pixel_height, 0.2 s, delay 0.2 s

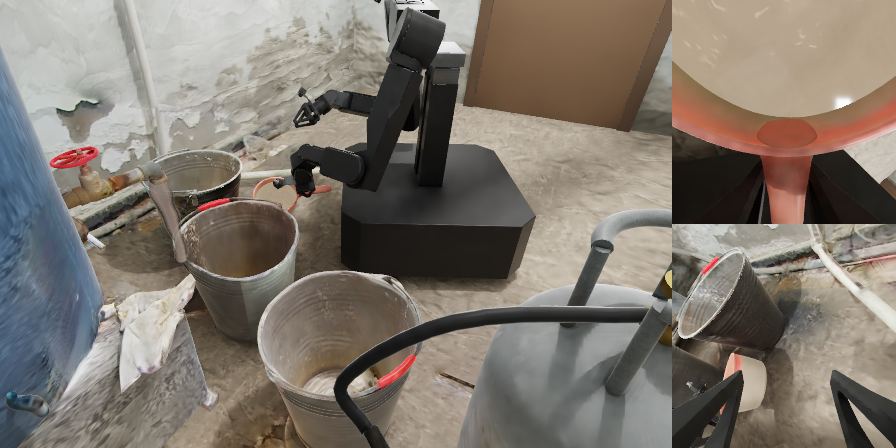R -157 615 1616, -82 47 -32, 0 57 82, 69. L -106 773 1341, 9 88 46, -19 -44 88, 30. Base. Camera 956, 0 56 83, 100 0 0

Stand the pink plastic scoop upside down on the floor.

R308121352467498498501 L309181221527502504470
